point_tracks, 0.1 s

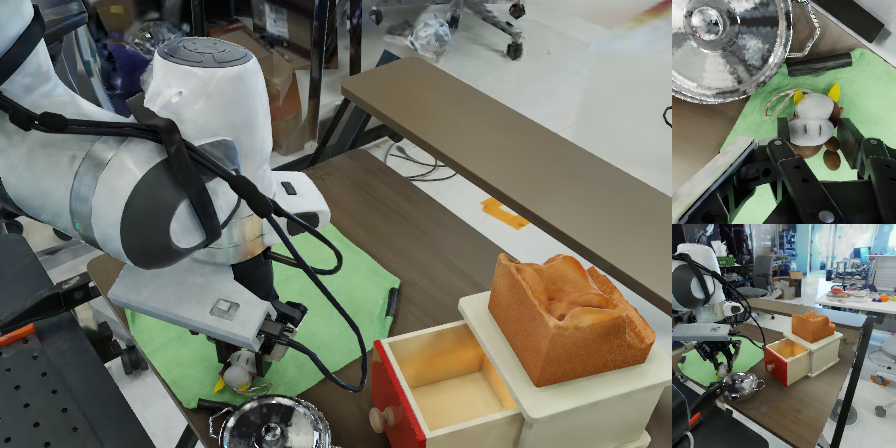R -95 139 737, 0 77 63, -93 -23 28, 42. Camera 614, 0 -77 -64
0: (233.8, 273.2, 0.661)
1: (271.2, 366.4, 0.729)
2: (217.7, 349.3, 0.746)

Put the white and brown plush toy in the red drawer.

0: (236.8, 277.9, 0.665)
1: (256.0, 363.7, 0.739)
2: (237.7, 357.8, 0.745)
